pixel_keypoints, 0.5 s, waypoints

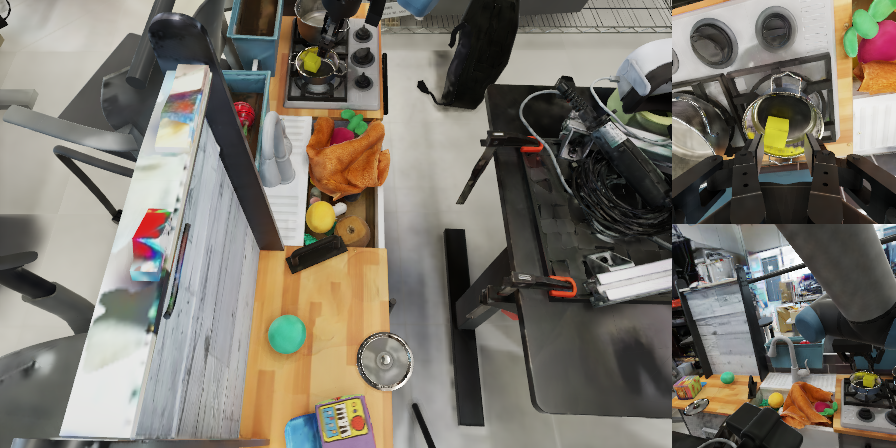R -22 -386 916, -27 31 91, -23 90 -37, 38. Camera 886, 0 -44 -90

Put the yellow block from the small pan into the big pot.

R507158501495209502483238498
